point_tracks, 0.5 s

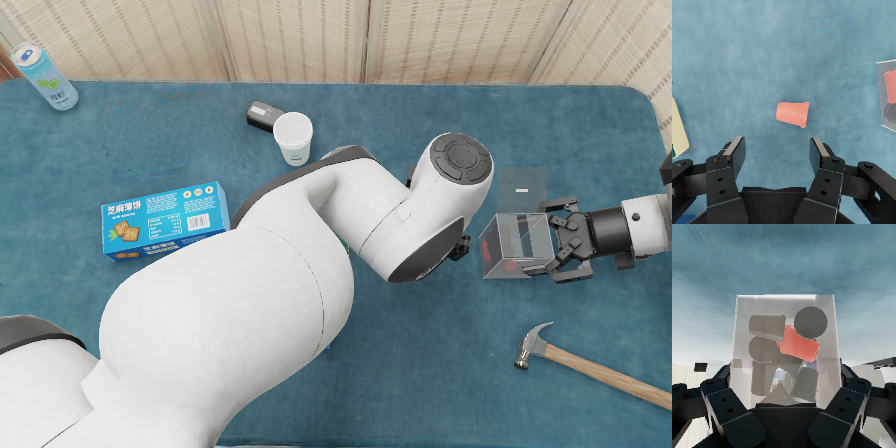R 324 39 852, -87 20 46, 1 92 -38, 76. L 138 49 834, 1 37 93, 98 19 -9, 56. Camera 865, 0 -38 -93
0: (602.0, 232.9, 0.797)
1: (520.1, 220.8, 0.870)
2: (528.9, 273.2, 0.834)
10: (429.5, 227.5, 0.722)
11: (440.2, 257.6, 0.830)
12: (395.4, 248.7, 0.837)

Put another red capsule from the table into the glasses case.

0: (602.0, 232.9, 0.797)
1: (521.9, 231.4, 0.862)
2: (527.0, 261.7, 0.841)
10: (440.9, 224.9, 0.734)
11: (449.4, 256.0, 0.841)
12: (405.3, 246.9, 0.848)
